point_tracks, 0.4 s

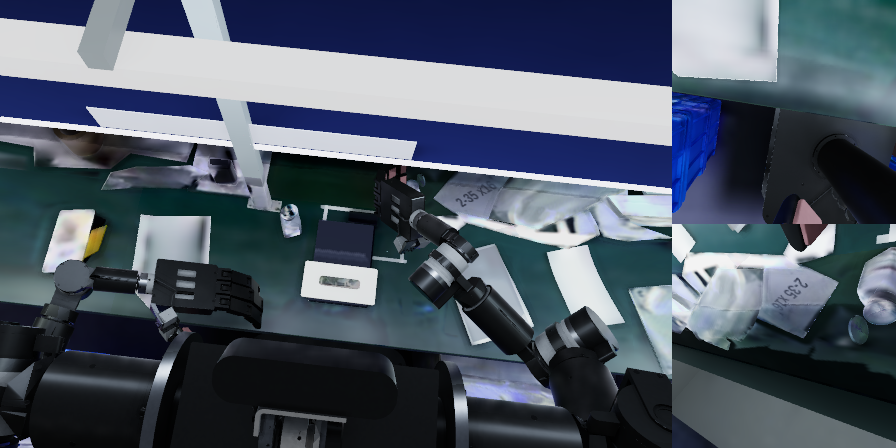R 230 -39 1332, 9 40 91, -2 -92 40, 100, tips -32 88 165, 24 192 213, 21 219 189, 20 238 159. L -318 238 1231, 37 92 8, -53 29 -79, 117, tips -33 -93 162, 55 -217 211, 50 -243 185, 42 -260 153. Camera 1405, 2 -34 -94
0: (429.1, 187.1, 1.223)
1: (428.0, 230.4, 1.308)
2: (423.7, 188.0, 1.356)
3: (-0.032, 0.088, 0.165)
4: (0.024, 0.192, 0.213)
5: (0.021, 0.219, 0.189)
6: (0.020, 0.238, 0.159)
10: (181.2, 278.3, 1.221)
11: (179.0, 338.2, 1.177)
12: (222.0, 312.5, 1.285)
13: (-0.033, -0.093, 0.162)
14: (0.055, -0.217, 0.211)
15: (0.050, -0.243, 0.185)
16: (0.042, -0.260, 0.153)

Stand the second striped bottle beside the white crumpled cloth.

0: (424.8, 183.3, 1.236)
1: (424.0, 226.3, 1.322)
2: (419.9, 184.6, 1.370)
4: (0.025, 0.192, 0.213)
6: (0.021, 0.238, 0.159)
10: (181.3, 278.3, 1.221)
11: (179.1, 338.2, 1.177)
12: (222.0, 312.5, 1.285)
13: (-0.032, -0.093, 0.162)
14: (0.056, -0.217, 0.211)
